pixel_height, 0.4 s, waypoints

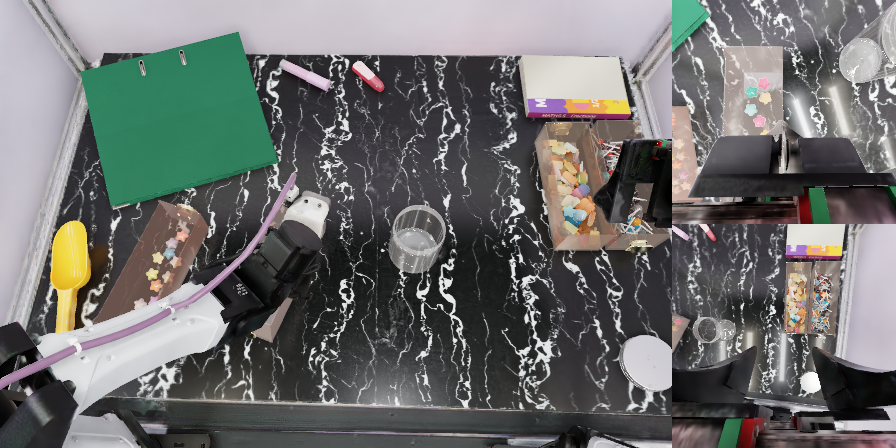R 376 605 315, -7 70 71, 100 7 3, 87. L -73 781 284, 24 73 64, 93 1 -36, 2. Camera 850, -2 91 42, 100 2 0

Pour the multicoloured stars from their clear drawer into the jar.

R636194245 L306279130462490519498
